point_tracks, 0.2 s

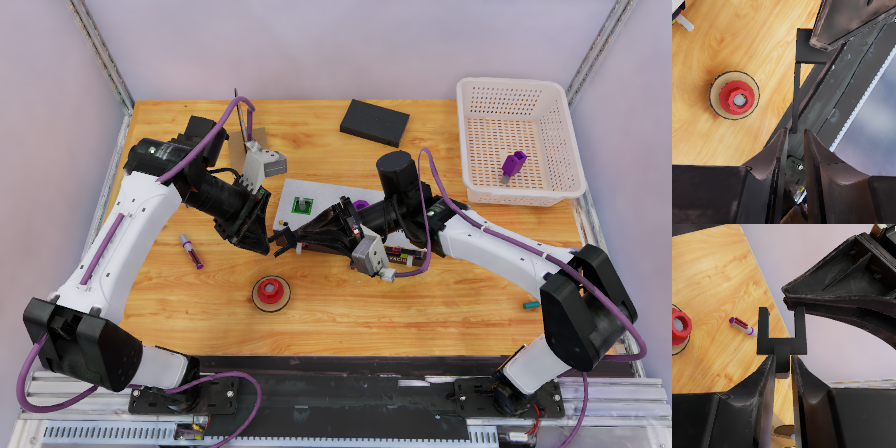R -48 21 827, -92 39 -2, -30 -76 -58, 12. L -122 33 818, 67 37 64, 51 40 -76, 13. Camera 974, 0 -50 -87
0: (372.3, 209.4, 0.830)
1: (311.0, 243.0, 0.836)
2: (304.9, 229.4, 0.818)
10: (204.1, 217.0, 0.741)
11: (267.9, 247.9, 0.806)
12: (260.4, 239.6, 0.831)

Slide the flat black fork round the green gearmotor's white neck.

0: (376.7, 212.5, 0.824)
1: (313.1, 236.9, 0.848)
2: (309.2, 226.8, 0.842)
10: (189.4, 209.6, 0.718)
11: (258.5, 238.9, 0.780)
12: (251.8, 229.6, 0.805)
